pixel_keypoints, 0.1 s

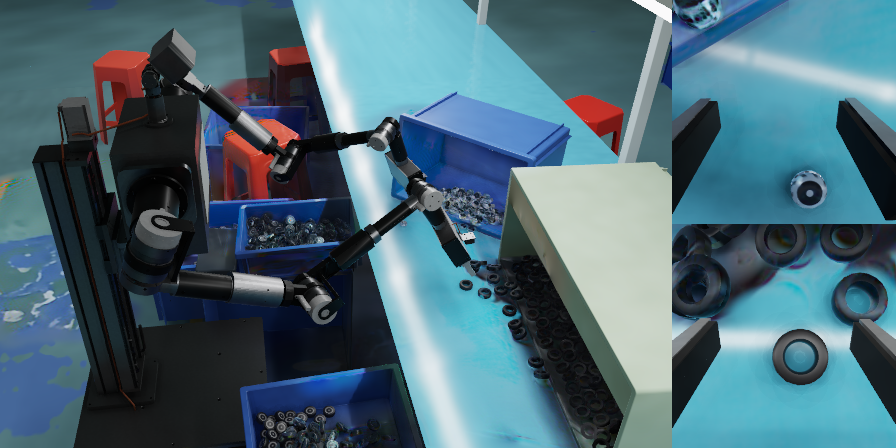R 347 107 1800, 52 66 54, 15 56 -82, 53. L 240 -64 2066, 31 70 64, 38 52 -76, 48. Camera 1172, 0 -83 -56

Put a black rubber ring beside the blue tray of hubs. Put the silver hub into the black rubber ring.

R611518499628550497635574501 L561426499575480496570464495
